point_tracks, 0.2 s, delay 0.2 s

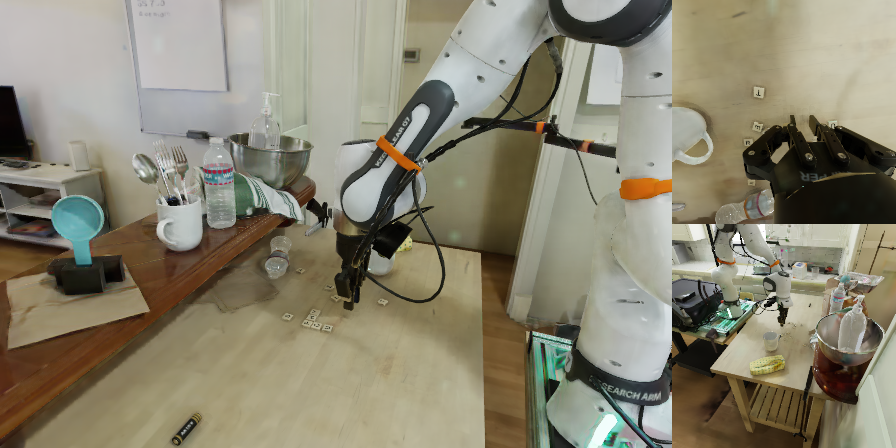R 34 167 885, -3 93 36, -43 31 -85, 31. Camera 517, 4 -93 -37
0: (354.0, 250.7, 0.842)
1: (356.2, 295.1, 0.907)
2: (347.0, 306.3, 0.863)

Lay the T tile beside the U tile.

0: (385.8, 243.5, 0.896)
1: (387.1, 286.3, 0.959)
2: (376.7, 295.3, 0.920)
